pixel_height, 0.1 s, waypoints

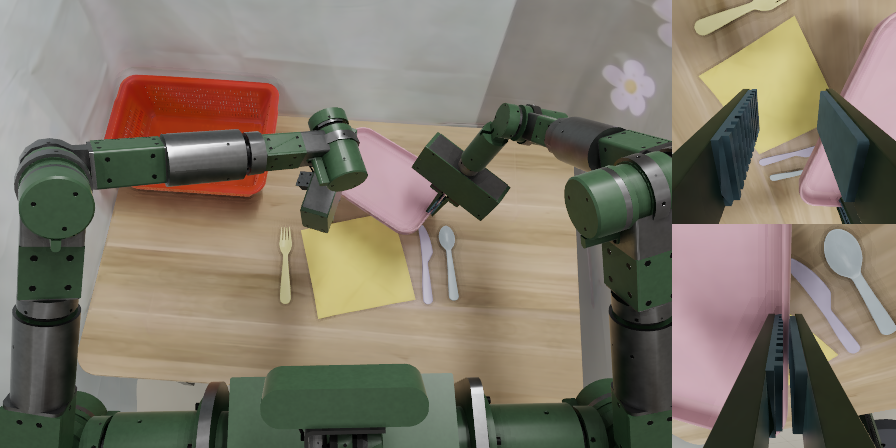R 191 1029 421, -22 97 -9, 78 12 -62, 4. L -6 951 390, 0 100 0, 30 0 95, 33. Camera 1176, 0 94 35, 100 0 0

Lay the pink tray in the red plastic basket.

R407194173506462512496 L330206224500500500499
